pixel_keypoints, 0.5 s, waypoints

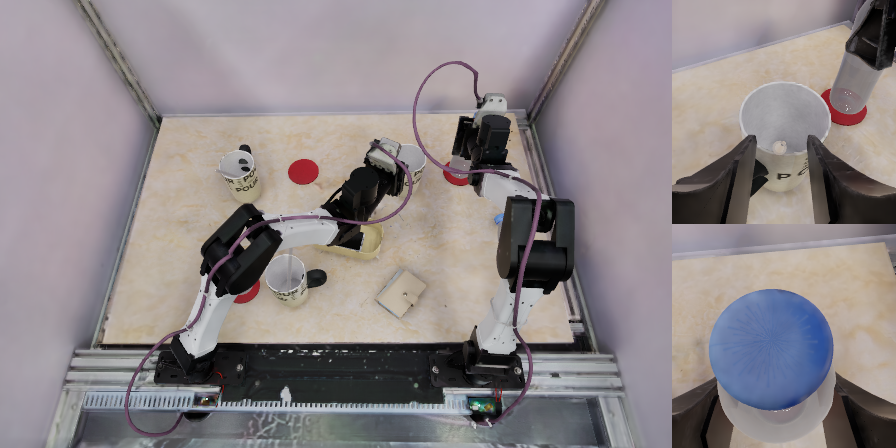R 344 -217 1043, 11 -62 77, 99 8 -8, 54. L 148 -145 983, 53 -73 43, 85 41 -34, 38. Camera 966, -4 -48 -88

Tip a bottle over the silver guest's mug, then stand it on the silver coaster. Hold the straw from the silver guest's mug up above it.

R639413517620376514645377514 L537462498573417497549402500
